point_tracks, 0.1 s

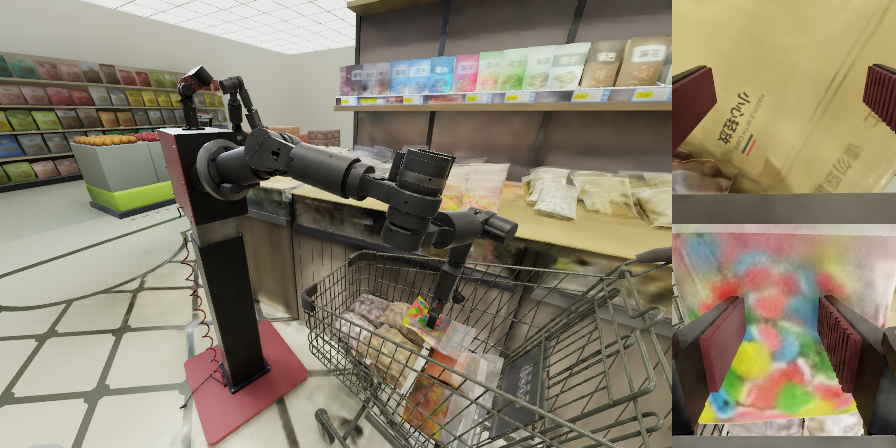R 303 303 798, -10 89 45, -62 30 -73, 44. L -397 -417 1467, 24 81 53, -4 55 -83, 86. Camera 360, 0 -91 -40
0: (444.2, 291.7, 0.744)
1: (436.5, 315.5, 0.821)
2: (429.6, 327.3, 0.775)
10: (258.2, 130.1, 1.403)
11: (264.2, 154.2, 1.423)
12: (269.0, 148.4, 1.511)

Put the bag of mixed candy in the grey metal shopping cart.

0: (440.3, 296.1, 0.756)
1: (431.1, 322.9, 0.818)
2: (428.9, 326.6, 0.804)
10: (258.2, 130.1, 1.403)
11: (264.2, 154.2, 1.423)
12: (269.0, 148.3, 1.511)
